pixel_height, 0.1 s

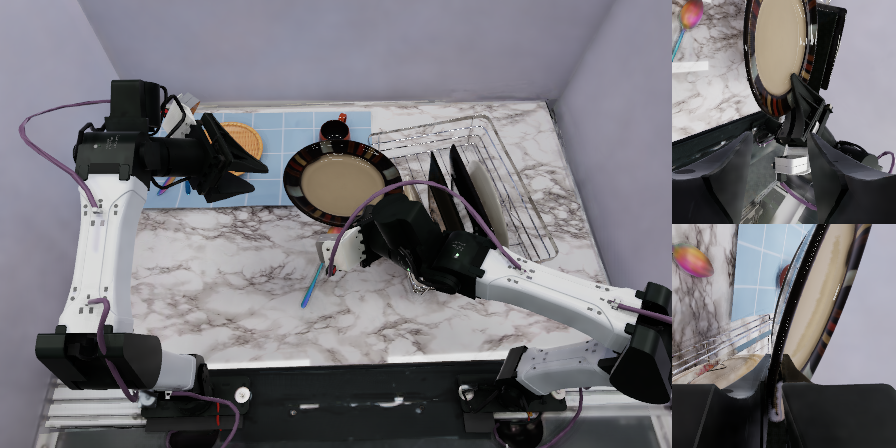R 60 720 443, -54 53 65, -19 -83 52, 8. L -134 612 449, 68 59 44, 55 -81 23, 46. Camera 953, 1 86 50, 100 -1 0

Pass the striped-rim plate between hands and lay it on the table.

R361199264515502507492 L251174344500501499499
